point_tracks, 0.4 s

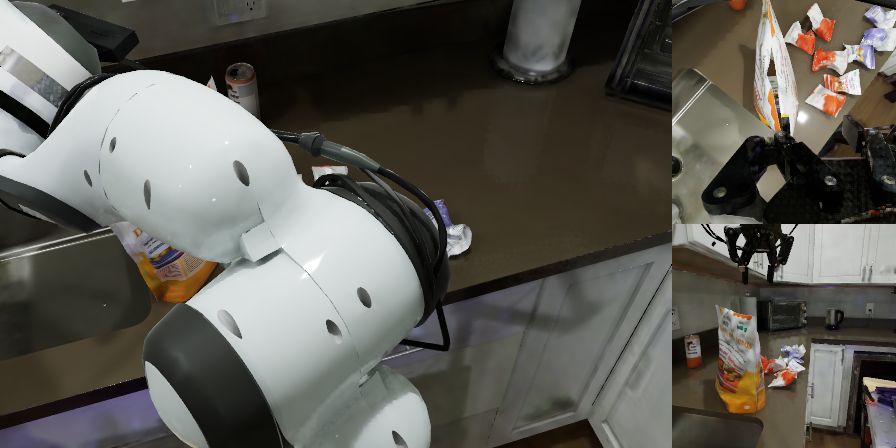R -270 -93 1008, 29 33 90, 84 36 -40, 57. Camera 1047, 0 -65 -76
0: (74.9, 110.5, 0.900)
1: (107.7, 143.9, 1.023)
2: (151.2, 162.7, 0.992)

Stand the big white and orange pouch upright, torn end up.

0: (76.4, 111.1, 0.894)
1: (108.4, 145.3, 1.017)
2: (152.4, 164.1, 0.987)
